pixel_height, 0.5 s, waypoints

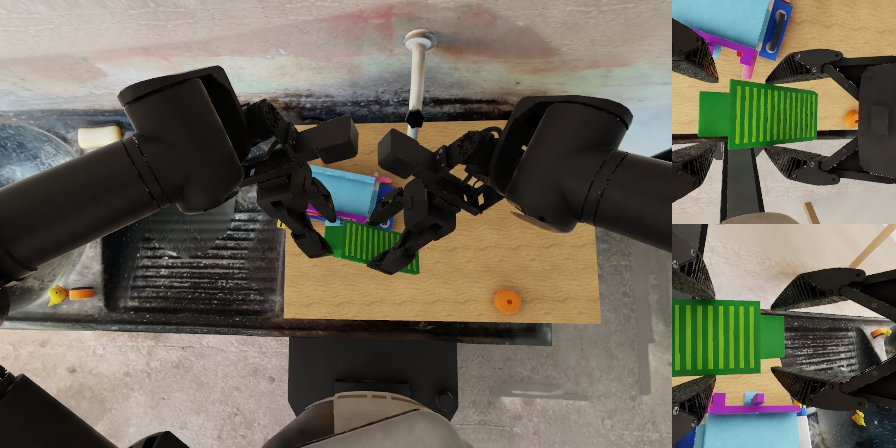R -4 683 46, -62 71 -35, 3 46 89, 75. L -67 663 60, 38 81 -44, -2 -47 -88, 60. Camera 890, -9 99 12, 100 9 0

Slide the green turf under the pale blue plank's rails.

R370245207500500500459 L334241218500500500501
